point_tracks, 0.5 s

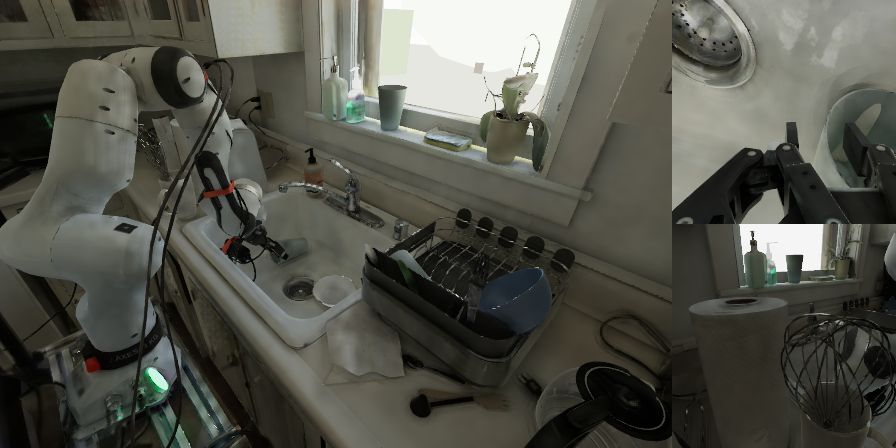R -190 109 1148, 55 58 60, -65 -15 75, 35. Camera 577, -1 -84 -54
0: (257.8, 236.1, 1.076)
1: (285.8, 257.1, 1.127)
2: (277.6, 253.5, 1.169)

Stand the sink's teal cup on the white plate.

0: (258.3, 237.5, 1.079)
1: (283.2, 257.2, 1.145)
2: (280.2, 255.9, 1.160)
